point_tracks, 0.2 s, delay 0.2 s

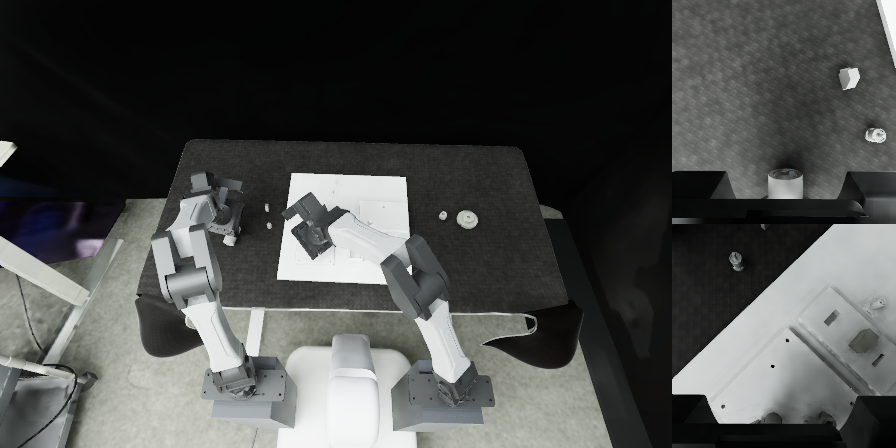R -50 78 1054, -28 17 94, 75 -57 33, 40. L -313 30 1089, 11 13 99, 97 22 -14, 29. Camera 969, -1 -52 -85
0: (329.6, 246.1, 0.941)
1: (310.5, 257.1, 1.045)
2: (326.6, 244.7, 1.064)
10: (213.0, 229.4, 0.971)
11: (238.6, 235.9, 1.085)
12: (223.4, 232.2, 1.092)

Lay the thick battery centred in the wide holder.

0: (328.3, 241.4, 0.916)
1: (308.2, 253.2, 1.019)
2: (324.3, 240.7, 1.039)
10: (211.4, 226.4, 0.957)
11: (235.9, 232.9, 1.072)
12: (223.5, 229.9, 1.077)
